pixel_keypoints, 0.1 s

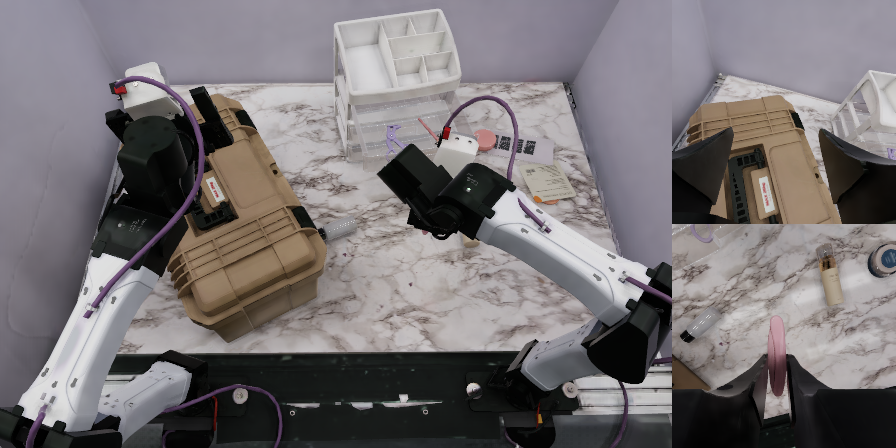R 164 -20 858, 17 -20 96, 96 24 -12, 17. L -231 -164 741, -17 -82 55, 96 -25 -7, 87. Camera 952, 0 -49 -87

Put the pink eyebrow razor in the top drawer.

R601450505590434504602437506 L349429500
